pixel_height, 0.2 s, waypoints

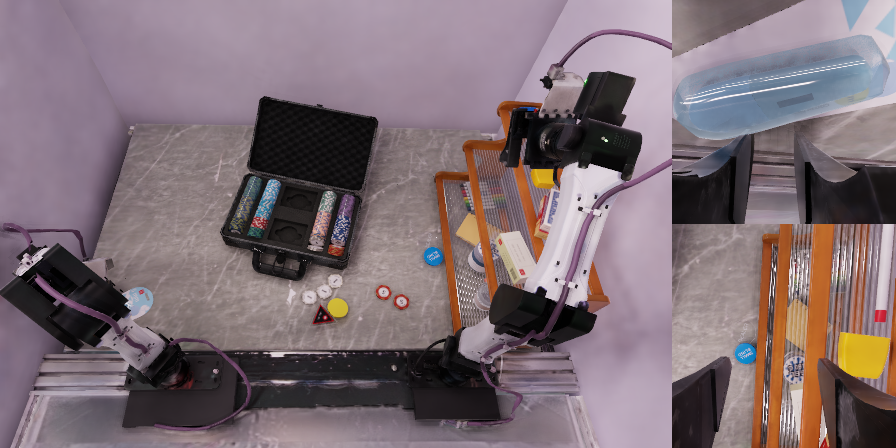R 383 577 520, -2 67 74, 100 0 3, 59. L -491 935 277, 2 100 -2, 98 -2 19, 27. Camera 951, 4 85 52, 100 -4 0

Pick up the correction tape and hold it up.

R505154370500496500501 L102317019502499502511
